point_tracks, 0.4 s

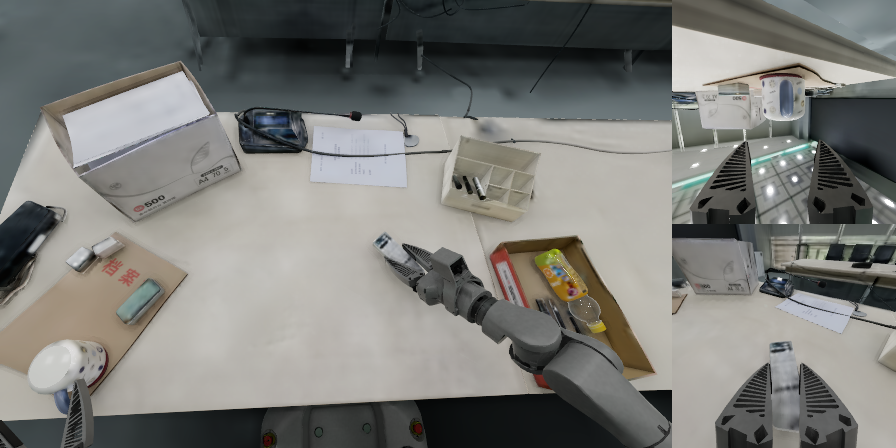R 157 79 743, -47 -32 82, 82 -51 27, 51. L -521 319 517, -48 -83 28, -87 43 -24, 119. Camera 760, 5 -42 -91
0: (433.3, 277.3, 0.645)
1: (387.1, 262.7, 0.734)
2: (408.5, 247.5, 0.753)
10: (54.5, 478.6, 0.483)
11: (-5.7, 429.0, 0.500)
12: (82.3, 383.4, 0.533)

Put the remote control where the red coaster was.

0: (413.2, 290.6, 0.634)
1: (372.4, 271.8, 0.726)
2: (387.9, 261.0, 0.739)
10: (54.6, 478.5, 0.483)
11: (-6.2, 429.3, 0.499)
12: (82.8, 383.2, 0.534)
